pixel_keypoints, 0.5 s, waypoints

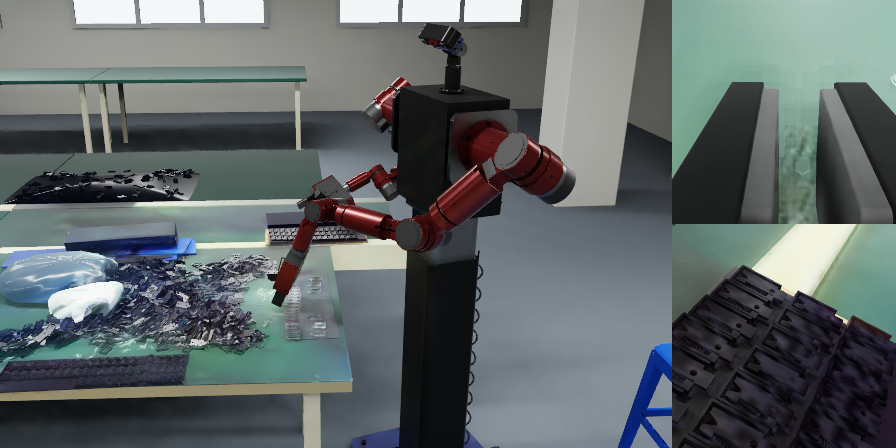R -97 -42 2332, -85 50 -17, -46 -55 69, 78. L -154 202 1872, -37 85 37, 16 -34 93, 8. Camera 855, 0 -94 -34

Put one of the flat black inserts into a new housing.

L459549496444603494443608498
